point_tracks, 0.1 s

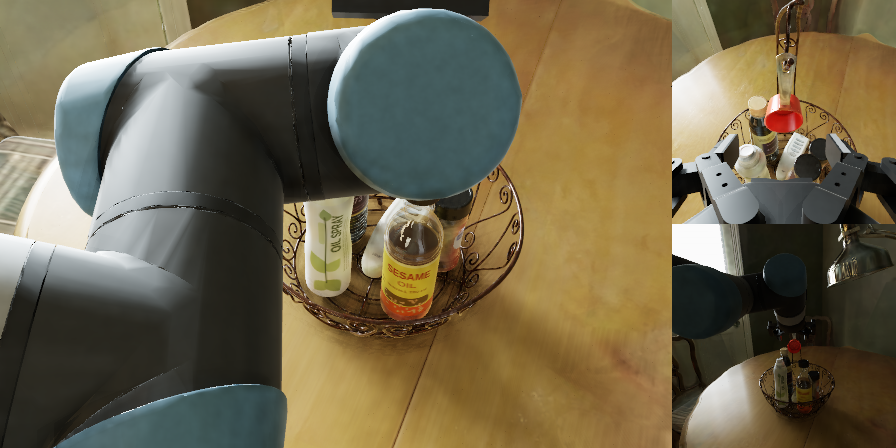R 46 -95 553, 3 -17 99, 100 3 -3, 76. Camera 675, 0 -65 -76
0: (401.9, 107.0, 0.435)
1: (333.6, 105.6, 0.555)
2: (451.9, 109.0, 0.552)

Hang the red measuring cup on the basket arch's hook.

0: (401.8, 102.6, 0.431)
1: (333.5, 102.2, 0.551)
2: (453.1, 104.7, 0.547)
